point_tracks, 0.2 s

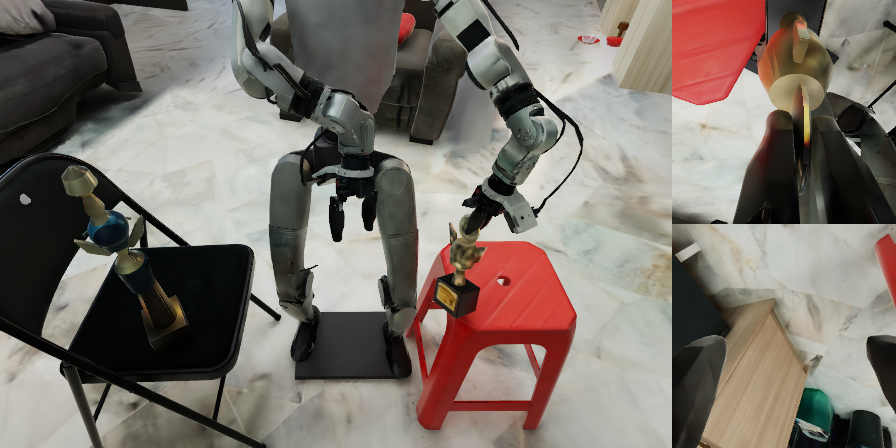R 34 10 744, -1 97 26, 68 -18 71, 75. L 275 7 828, -20 69 69, -83 26 -50, 10. Camera 798, -1 -73 -68
0: (356.6, 162.2, 0.714)
1: (337.1, 234.7, 0.711)
2: (371.6, 224.7, 0.778)
10: (502.9, 181.7, 0.745)
11: (469.1, 229.7, 0.820)
12: (478.9, 225.7, 0.835)

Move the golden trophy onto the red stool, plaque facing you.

0: (356.6, 162.2, 0.714)
1: (336.9, 234.8, 0.711)
2: (371.7, 224.6, 0.778)
10: (504.7, 179.8, 0.745)
11: (473.2, 226.2, 0.827)
12: (480.6, 224.0, 0.835)
